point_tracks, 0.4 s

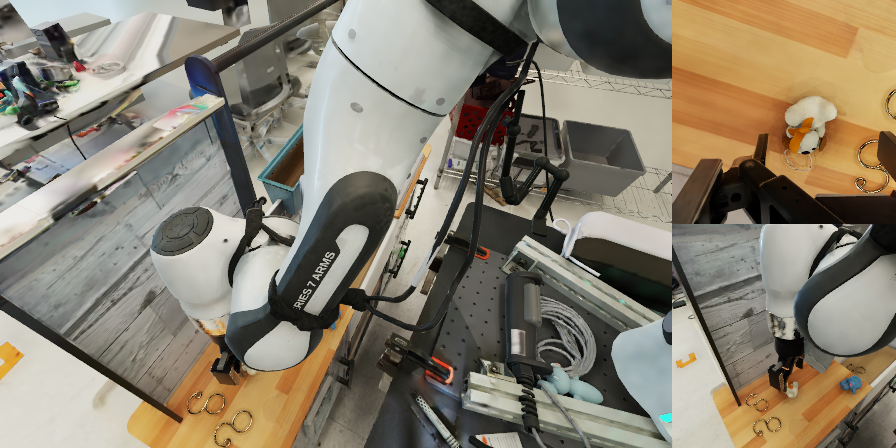R -165 234 611, 0 67 75, -10 74 -66, 80. Camera 807, 0 -67 -74
0: (231.2, 322.4, 0.521)
1: (253.7, 325.7, 0.644)
2: (238.5, 380.0, 0.577)

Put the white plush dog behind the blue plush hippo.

0: (231.1, 321.0, 0.538)
1: (253.3, 325.4, 0.660)
2: (237.0, 377.7, 0.593)
